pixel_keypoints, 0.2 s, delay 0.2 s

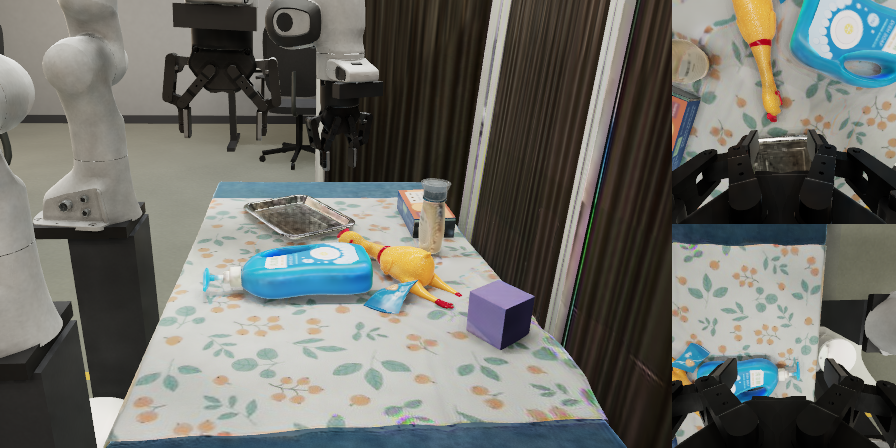R -147 -118 742, -5 94 34, -100 -2 -10, 85. L 6 -125 1109, -1 94 35, -87 16 -46, 49. Camera 463, 2 -94 -35

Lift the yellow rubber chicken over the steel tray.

L523338482505436479537428486
